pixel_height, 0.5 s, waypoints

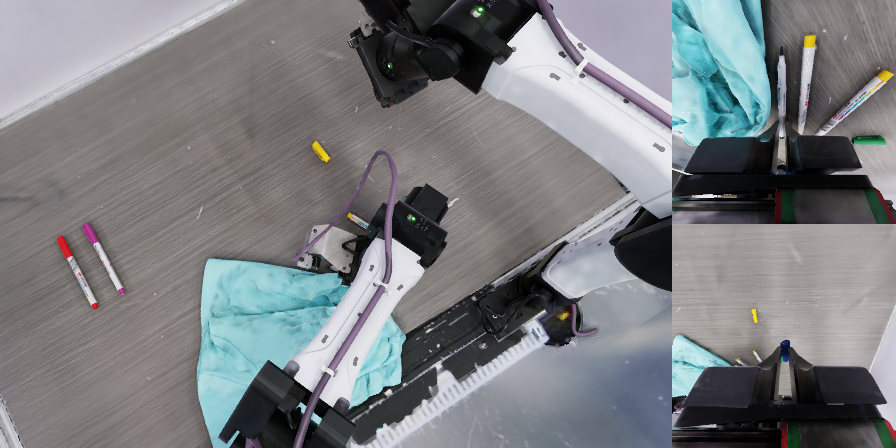R 69 565 303, -26 87 41, 85 0 53, 13. L 80 736 47, -20 98 -8, 21 13 97, 9. Camera 752, 0 98 19, 100 0 0

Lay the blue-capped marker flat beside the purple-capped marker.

R376091201508496524487 L387262076505503496491
